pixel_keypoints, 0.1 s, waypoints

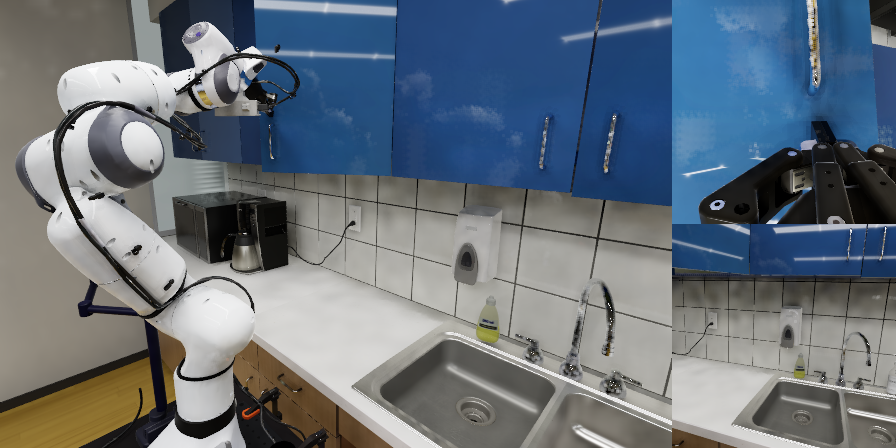R -206 -348 1100, 31 23 92, -94 -8 34, 0. Camera 675, 0 -97 -23

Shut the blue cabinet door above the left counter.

R430302574451332565444332568
